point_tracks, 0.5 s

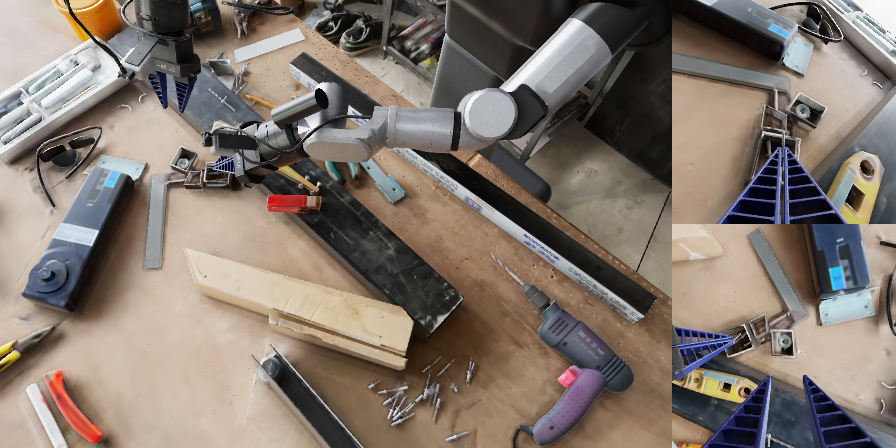R -310 -223 1041, -11 79 60, -92 -31 23, 34. L -234 -114 1080, -81 19 55, -11 -98 18, 5. Camera 959, -1 -45 -89
0: (168.1, 44.2, 0.969)
1: (185.0, 110.3, 1.035)
2: (160.6, 103.0, 1.048)
10: (262.0, 150.3, 1.014)
11: (216.5, 160.1, 1.082)
12: (217.4, 172.4, 1.078)

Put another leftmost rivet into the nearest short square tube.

0: (168.1, 44.2, 0.969)
1: (184.8, 110.2, 1.035)
2: (160.8, 103.0, 1.048)
10: (262.2, 152.7, 1.019)
11: (216.5, 158.8, 1.088)
12: (217.9, 178.2, 1.081)
